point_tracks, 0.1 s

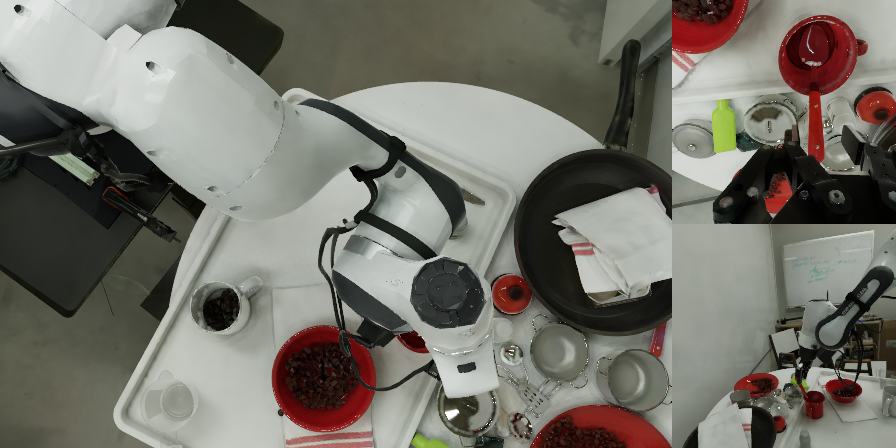R 181 172 949, 22 32 92, 55 -82 16, 45. Camera 1120, 0 -18 -98
0: (457.1, 328.4, 0.838)
1: (449.5, 362.0, 0.944)
2: (472.7, 323.8, 0.954)

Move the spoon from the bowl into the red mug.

0: (458.5, 327.1, 0.819)
1: (447.6, 359.6, 0.926)
2: (471.5, 320.4, 0.937)
